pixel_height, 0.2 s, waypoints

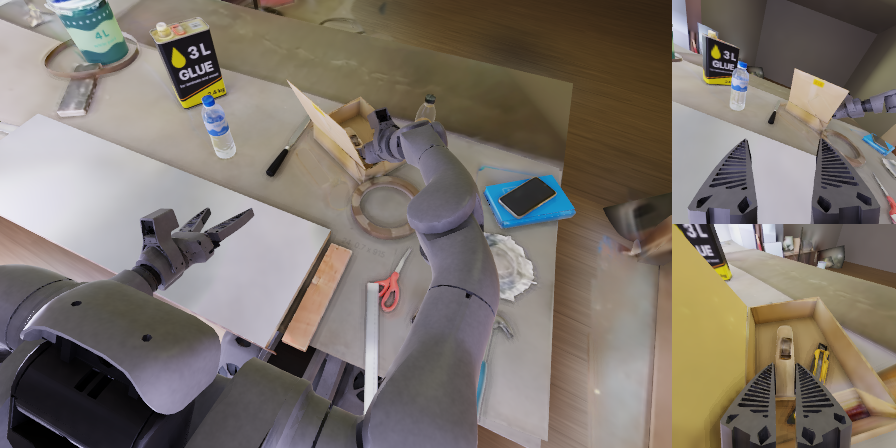R 85 789 801, -29 71 64, 91 0 42, 35. L -252 693 493, 38 36 85, 90 -34 -26, 119. Camera 836, 0 83 56, 100 -1 0

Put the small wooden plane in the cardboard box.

R361150046500500500508
